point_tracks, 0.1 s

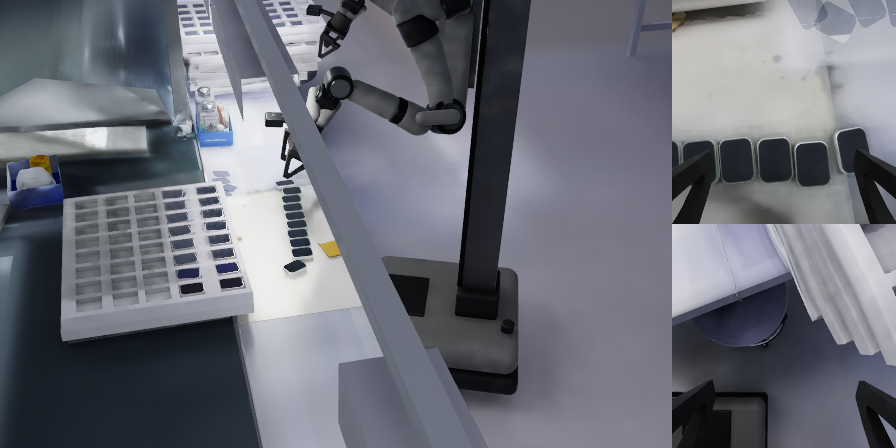R -36 -541 2609, -49 68 55, 18 -54 82, 89. L -121 -143 2055, -53 75 39, -12 -53 84, 89. Base. Camera 1079, 0 -85 -53
0: (343.8, 17.8, 2.544)
1: (321.0, 55.8, 2.564)
2: (327.7, 42.8, 2.654)
10: (311.9, 125.8, 2.008)
11: (284.8, 154.9, 2.101)
12: (288.1, 175.8, 2.009)
base: (0.000, 0.000, 0.000)

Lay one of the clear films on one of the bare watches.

0: (343.8, 17.8, 2.544)
1: (321.0, 55.7, 2.564)
2: (327.7, 42.8, 2.654)
base: (0.010, -0.003, -0.007)
